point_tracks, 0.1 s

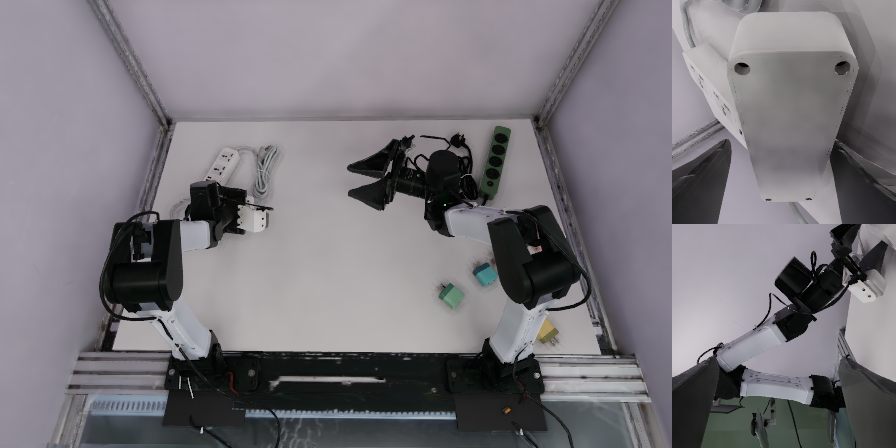R 44 -96 885, -93 -30 20, 2 51 86, 83. L -299 -60 1084, 14 -31 94, -10 94 33, 66. Camera 945, -3 -49 -87
0: (409.8, 195.3, 0.860)
1: (356.7, 164.7, 0.840)
2: (355.9, 193.3, 0.929)
10: (203.7, 214.6, 0.971)
11: (223.6, 216.6, 1.098)
12: (224.1, 185.9, 1.070)

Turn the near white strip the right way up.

0: (409.8, 195.3, 0.860)
1: (356.7, 164.7, 0.841)
2: (355.9, 193.3, 0.929)
10: (204.2, 214.8, 0.977)
11: (224.4, 214.4, 1.101)
12: (224.5, 188.5, 1.077)
